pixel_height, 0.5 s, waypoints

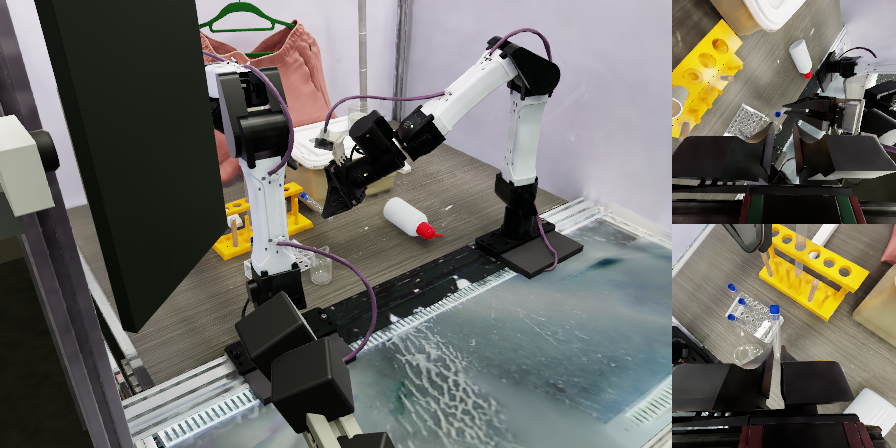R -20 602 1050, -82 56 16, 26 11 96, 11. L -105 518 1080, 65 66 37, 74 -67 -12, 29. Camera 723, 0 52 85, 100 0 0

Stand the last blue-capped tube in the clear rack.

R325197150503495511489 L294172198497506489499
